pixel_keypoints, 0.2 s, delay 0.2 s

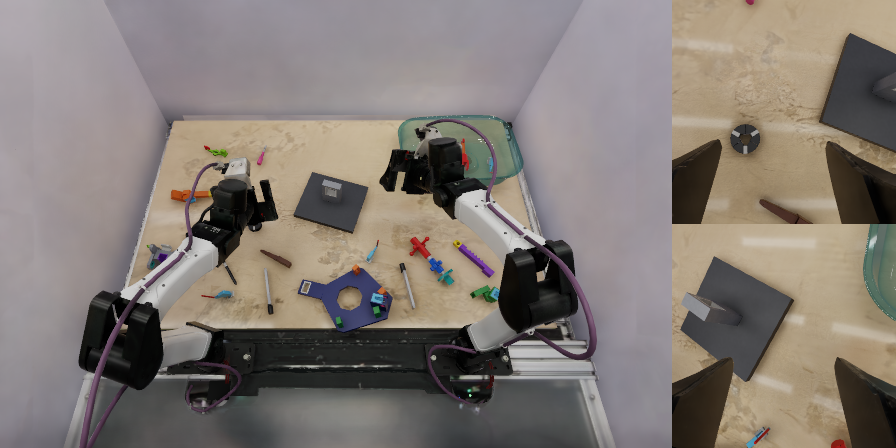R 159 -114 970, -39 -35 85, 91 -1 41, 85. L -207 -49 962, 5 -47 88, 99 -11 -11, 86. Camera 954, 0 -48 -87

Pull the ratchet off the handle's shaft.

R584449493546454518576450497
